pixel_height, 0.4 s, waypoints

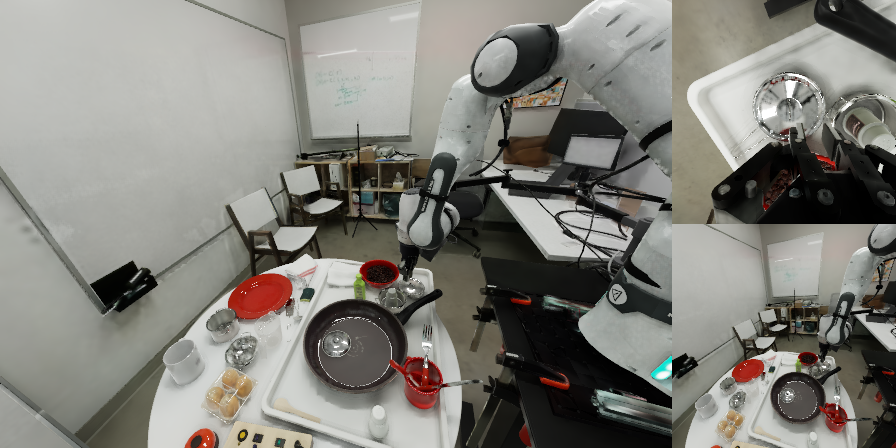R 224 600 701, 1 100 1, -67 1 -75, 26. Camera 694, -4 45 89, 100 8 0

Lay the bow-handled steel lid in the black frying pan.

R412276084499498501501
